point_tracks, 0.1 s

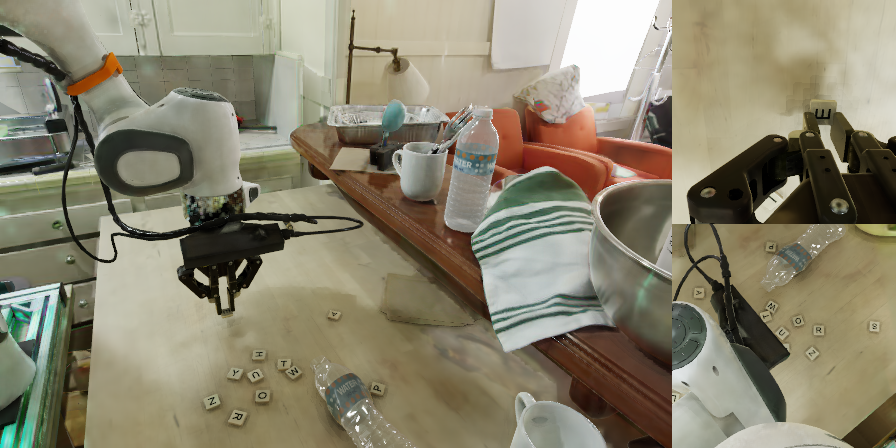R -188 136 678, -4 88 46, -90 17 -40, 17. Camera 474, 3 -89 -46
0: (218.2, 243.1, 0.622)
1: (236.0, 301.5, 0.685)
2: (213.8, 306.9, 0.671)

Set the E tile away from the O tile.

0: (225.8, 250.2, 0.633)
1: (238.5, 308.5, 0.692)
2: (226.8, 311.7, 0.684)
